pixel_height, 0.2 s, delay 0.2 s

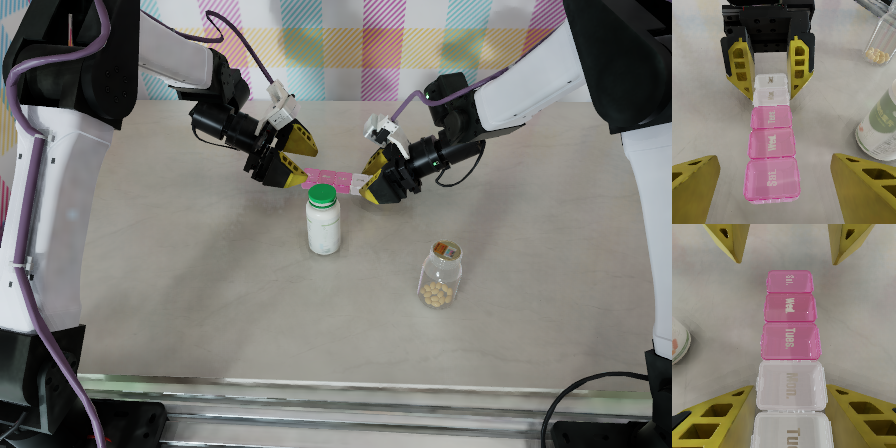R 47 445 567, -83 54 10, 12 1 99, 40. L -56 411 581, 89 43 -17, -18 -1 -98, 71. Camera 479, -1 69 72, 100 1 0

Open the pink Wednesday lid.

R367183034500500500495 L325175042501503500499
